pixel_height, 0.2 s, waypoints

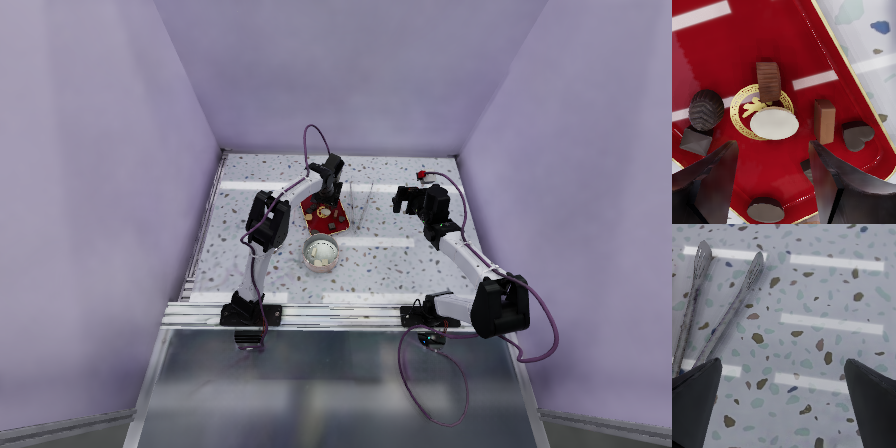R 277 777 553, -18 38 91, 98 8 16, 88. L -12 897 598, 8 93 35, 97 1 -25, 51. Camera 959, 3 87 49, 100 -3 0

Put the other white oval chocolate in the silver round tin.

R406198182500500500500 L326206057500506500501
